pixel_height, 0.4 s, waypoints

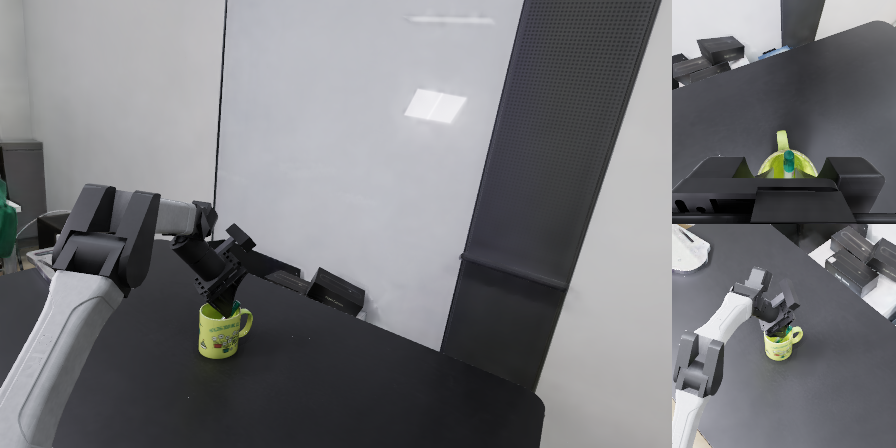R -185 467 815, 54 76 36, 55 1 -84, 32. Camera 559, 4 28 96, 99 -14 0

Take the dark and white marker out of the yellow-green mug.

R226315080499498501501
